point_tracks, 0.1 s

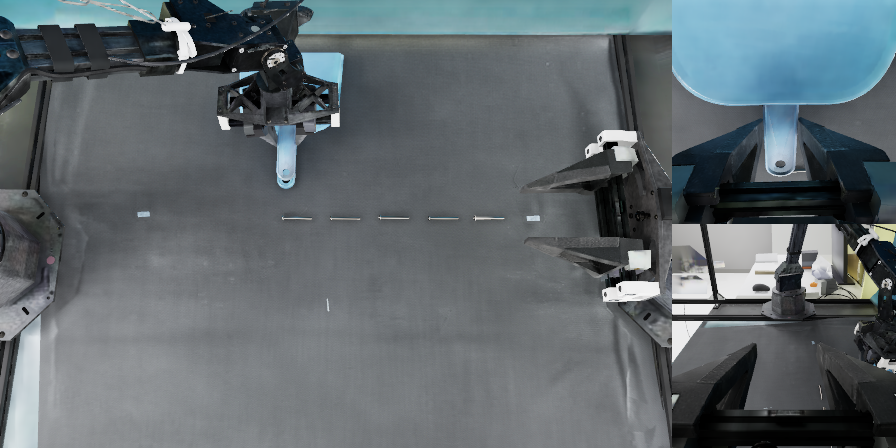R 183 -8 553, -100 0 2, 0 -96 28, 44. L -69 -120 833, 3 35 94, 100 -2 -3, 24. Camera 815, -1 -28 -96
0: (668.1, 214.5, 0.551)
1: (539.2, 248.8, 0.544)
2: (532.9, 181.9, 0.561)
10: (275.1, 88.7, 0.720)
11: (302.0, 136.6, 0.832)
12: (270.4, 137.4, 0.833)

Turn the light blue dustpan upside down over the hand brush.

0: (668.0, 214.5, 0.551)
1: (539.3, 249.0, 0.544)
2: (532.9, 181.8, 0.562)
10: (276.8, 100.8, 0.748)
11: (292.9, 146.7, 0.860)
12: (278.9, 146.8, 0.860)
